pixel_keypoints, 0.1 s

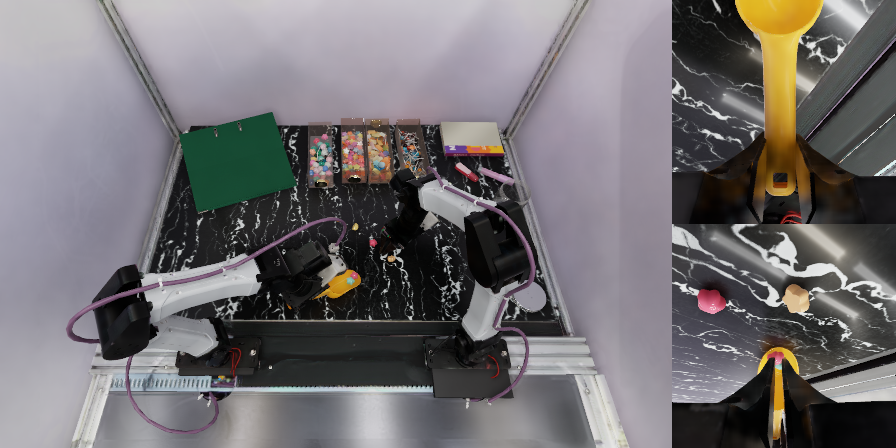R 135 72 994, -19 57 80, 59 71 -37, 5. L -84 184 898, 26 33 91, 54 73 -42, 22. Camera 956, -1 -50 -86

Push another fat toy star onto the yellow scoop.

R582491521563525519571538514 L471577505492595508488585498
